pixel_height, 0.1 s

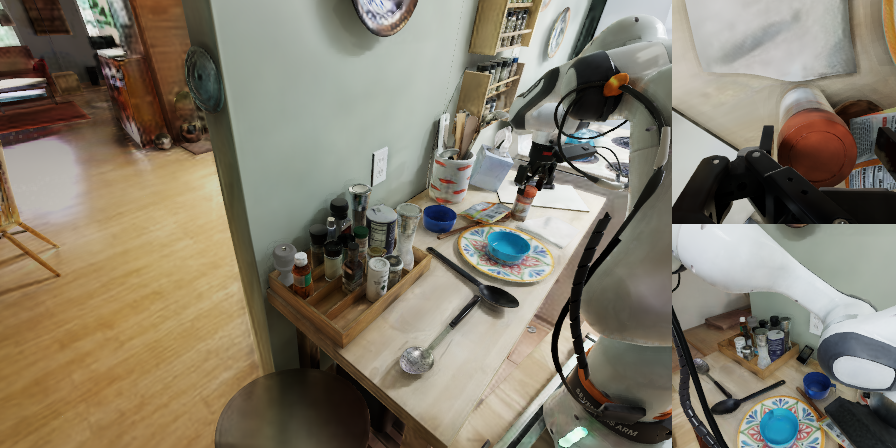R 632 532 957, 0 100 -2, -92 -1 -40, 76. Camera 644, 0 57 82, 100 0 0

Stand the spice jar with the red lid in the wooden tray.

R528192105502499499458
